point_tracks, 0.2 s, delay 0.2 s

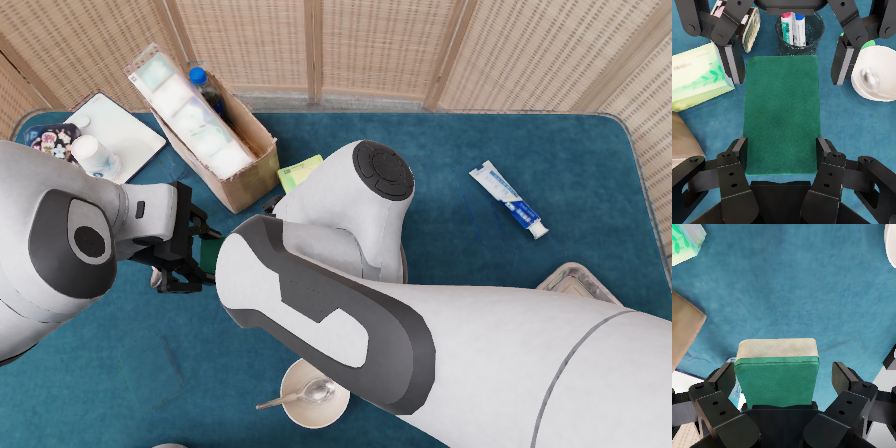R -118 55 679, -50 32 80, 2 93 -36, 85. L -188 52 681, 45 31 84, 3 93 -36, 54. Camera 865, 2 -36 -93
0: (291.5, 236.2, 0.583)
1: (260.0, 227.9, 0.698)
2: (257.1, 293.9, 0.660)
10: (150.1, 235.6, 0.581)
11: (211.1, 281.7, 0.668)
12: (214.4, 235.1, 0.694)

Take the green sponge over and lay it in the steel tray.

0: (289.7, 233.4, 0.585)
1: (259.1, 237.4, 0.694)
2: (257.7, 277.9, 0.671)
10: (150.2, 234.7, 0.581)
11: (212.0, 268.0, 0.676)
12: (213.5, 246.7, 0.688)
